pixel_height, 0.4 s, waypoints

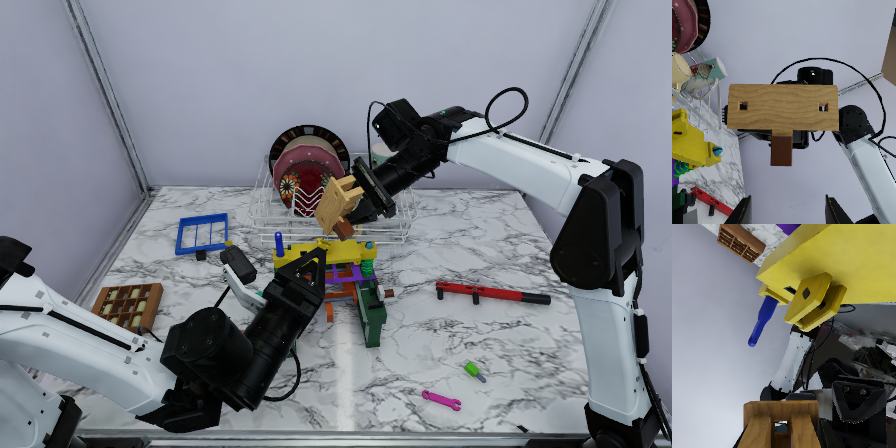R 3 381 478, -83 43 -35, 53 41 -74, 34. L -24 372 356, 43 -17 89, 25 -92 -30, 43. Camera 652, 1 64 77, 100 -2 0

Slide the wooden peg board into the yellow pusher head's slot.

R329214274496498502466 L315264280500500500501
